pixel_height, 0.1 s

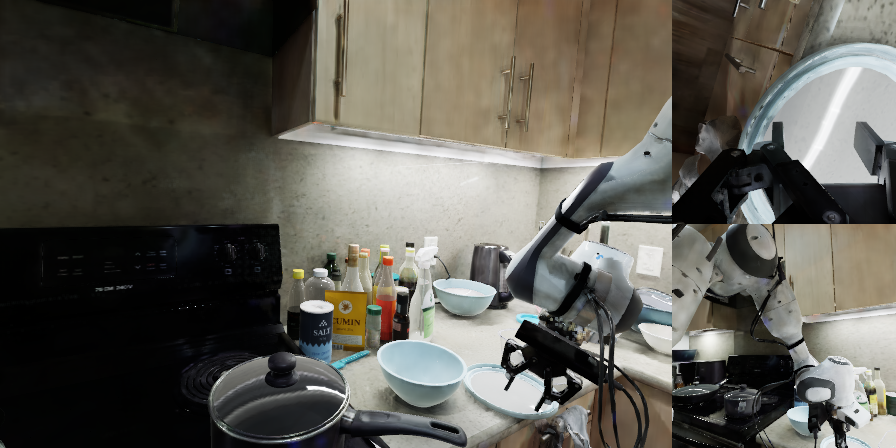R 405 409 641, -23 95 20, -73 -31 61, 56. Camera 432, 0 10 99, 100 -4 0

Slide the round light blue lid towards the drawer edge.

R534400030500496501501
